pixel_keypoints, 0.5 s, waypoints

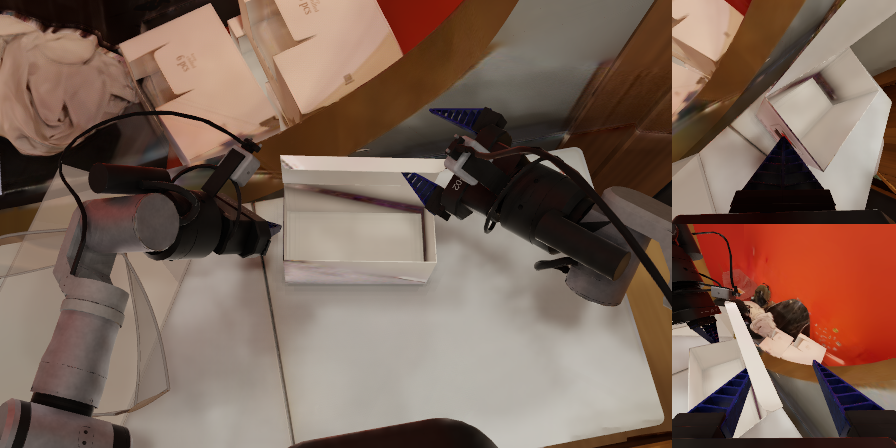R 108 -109 1003, -74 -46 49, 51 -86 -4, 82. L -87 4 1121, 60 -3 80, 73 44 -53, 0. Camera 1168, 0 -31 -95

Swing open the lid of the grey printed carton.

R659408516565397512604304518 L384510500447510500438501500
